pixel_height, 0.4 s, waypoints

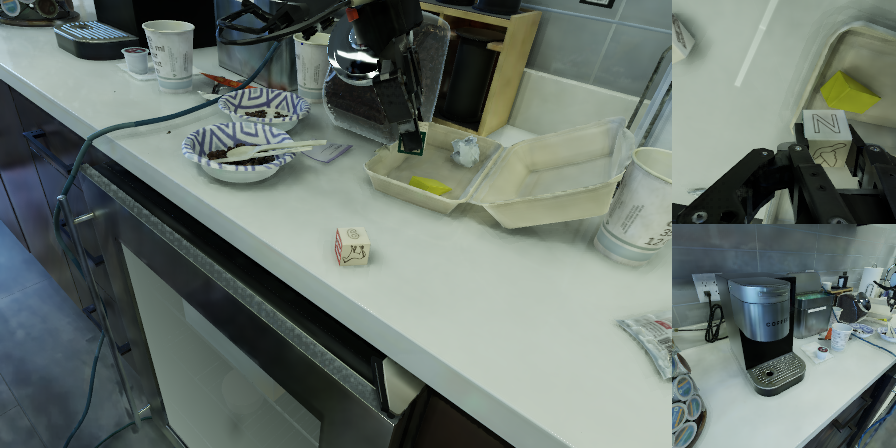R 110 201 488, 39 91 -12, 29 0 96, 31. Camera 299, 5 57 82, 100 -9 0

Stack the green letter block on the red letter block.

R365182089500452505469
